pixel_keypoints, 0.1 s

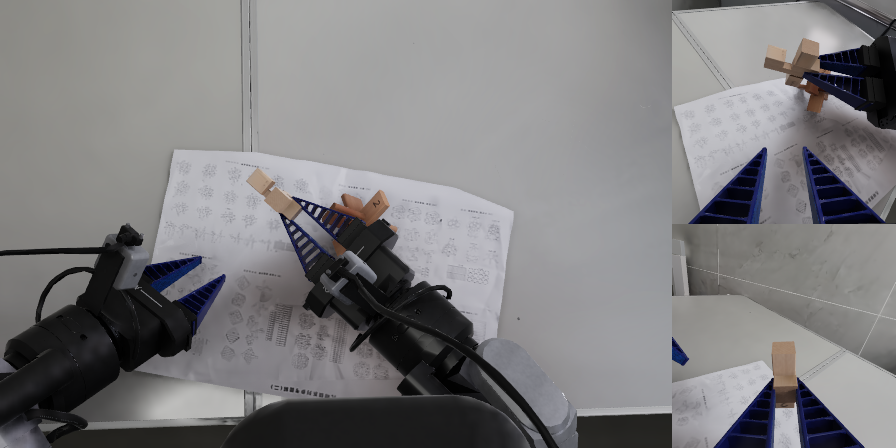R -48 -15 1032, -72 -65 23, 66 -75 -6, 19. L -141 52 1032, 64 -45 62, 76 52 -40, 35. Camera 1129, 0 -20 -98

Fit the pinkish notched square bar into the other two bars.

R536588500451489499462469500 L279677488374622511330589510
